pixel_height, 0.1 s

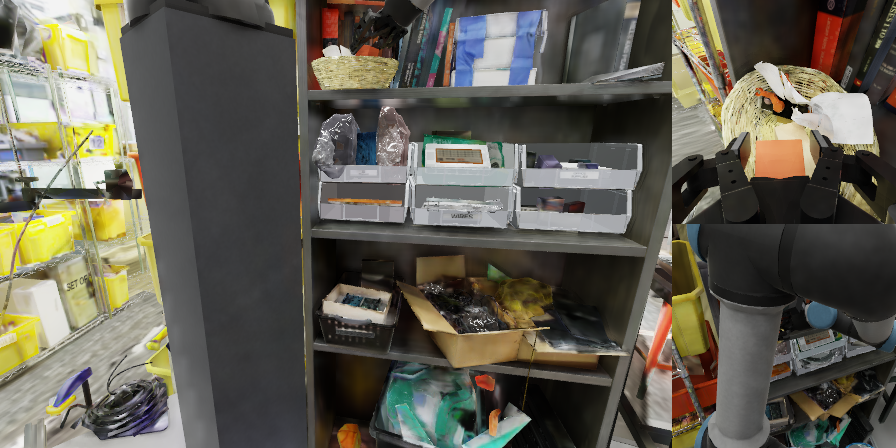R 67 -188 877, -60 53 60, 71 1 71, 54. Camera -101, 0 28 96, 100 0 0

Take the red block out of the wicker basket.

R363050086500500500501
